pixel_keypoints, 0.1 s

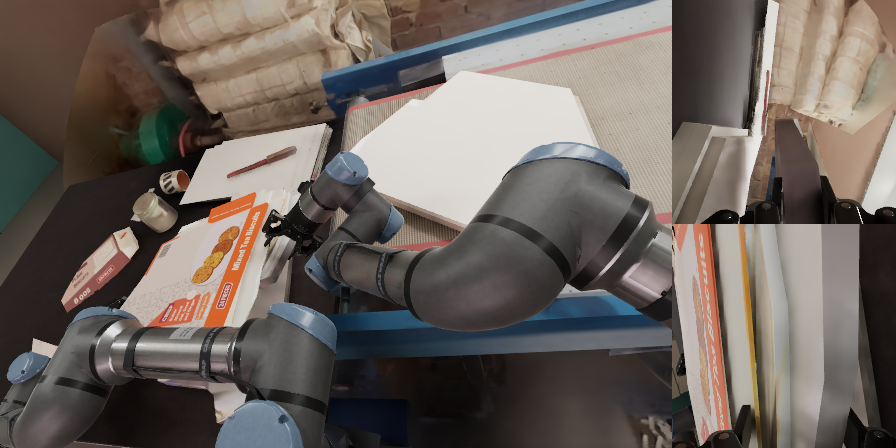R -141 62 977, -55 56 62, 82 51 26, 63. L -593 216 1185, 41 -79 45, -49 -61 -63, 28. Camera 899, -35 -59 -73

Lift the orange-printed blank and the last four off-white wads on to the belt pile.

R468493493434527496450541488 L270658484294599492300605478
